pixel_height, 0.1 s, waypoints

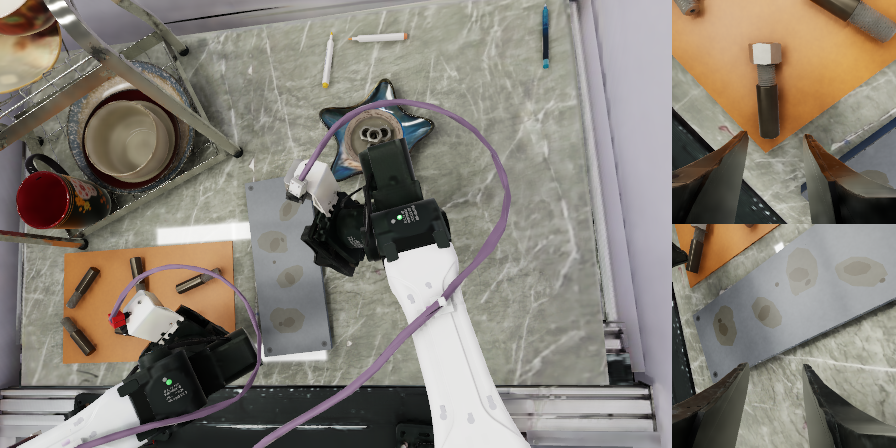R -107 586 29, -82 57 -3, 26 42 87, 45. L -318 639 -131, -47 85 24, 61 11 79, 46. Camera 707, -14 98 10, 99 14 0

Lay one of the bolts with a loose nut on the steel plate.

R317246122497495505499 L204340059498498504499
